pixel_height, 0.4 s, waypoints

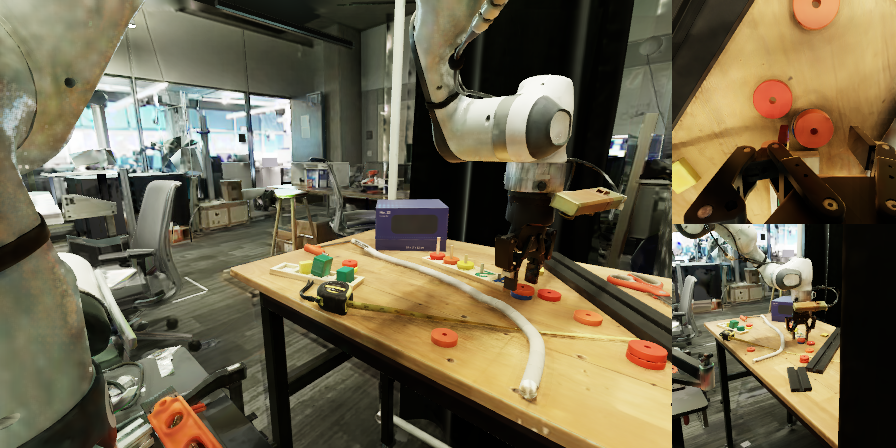R 334 237 572, -1 100 0, -88 -1 -47, 54. Camera 267, 0 21 98, 100 2 0

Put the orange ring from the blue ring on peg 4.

R523285025499500499499
